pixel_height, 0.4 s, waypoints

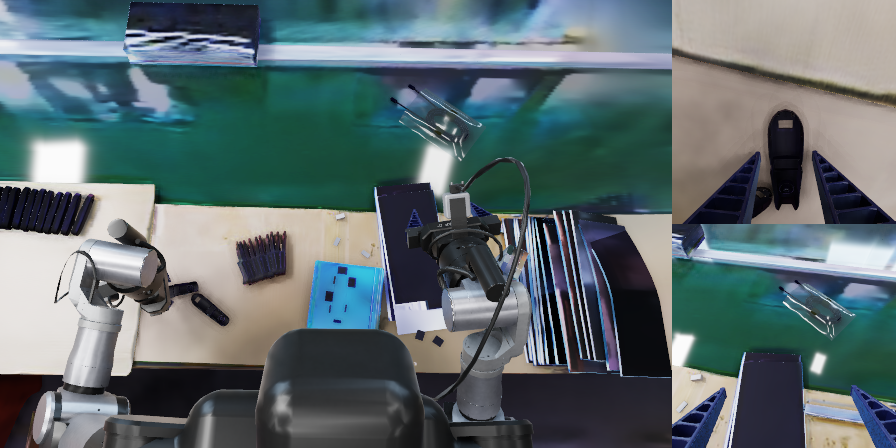R 208 1048 360, -10 58 81, 99 -3 15, 103. L -360 1249 239, 0 100 0, -21 0 98, 46. Camera 1268, 0 95 30, 100 0 0

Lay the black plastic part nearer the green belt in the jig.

L169292014500501500472
